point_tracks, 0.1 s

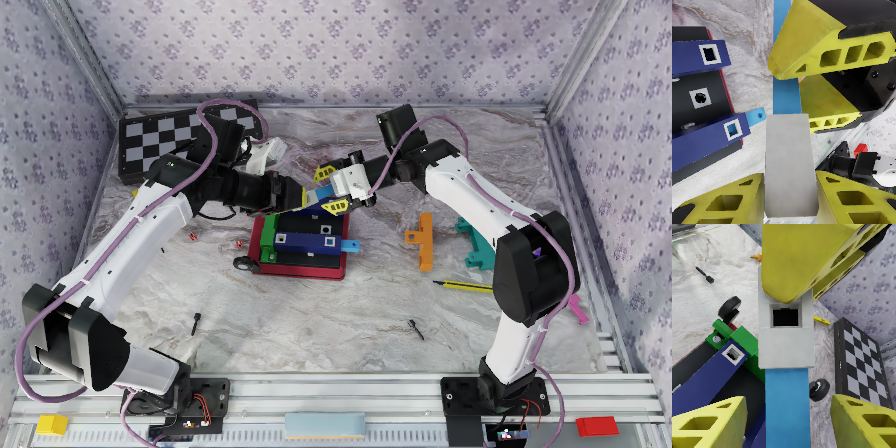R -24 -60 877, -91 28 29, -33 -94 -12, 43. L -69 -37 836, 75 17 64, 66 -14 -74, 22. Camera 953, 0 -50 -86
0: (384.0, 171.4, 0.842)
1: (328.7, 207.5, 0.881)
2: (317.6, 175.8, 0.873)
10: (237.1, 188.5, 0.759)
11: (304.2, 200.9, 0.820)
12: (290.1, 205.1, 0.851)

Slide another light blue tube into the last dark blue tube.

0: (384.0, 171.5, 0.842)
1: (328.7, 207.7, 0.881)
2: (317.5, 175.5, 0.873)
10: (237.1, 188.6, 0.759)
11: (302.1, 201.6, 0.825)
12: (292.1, 204.5, 0.847)
